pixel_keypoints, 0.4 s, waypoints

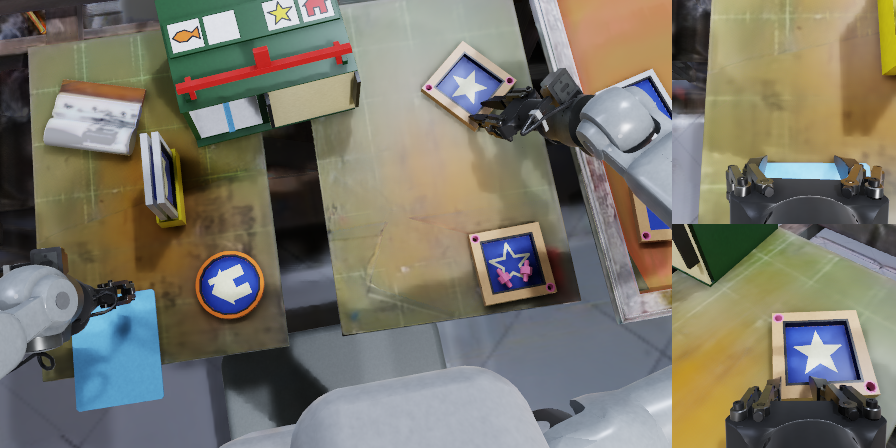R 248 -195 1212, -45 -19 88, 66 -73 18, 33. L -376 114 1151, -3 2 100, 99 -15 3, 77. Camera 1153, 0 -24 -97

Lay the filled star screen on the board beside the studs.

R693322490638334492655305491 L249613501301599500245611501
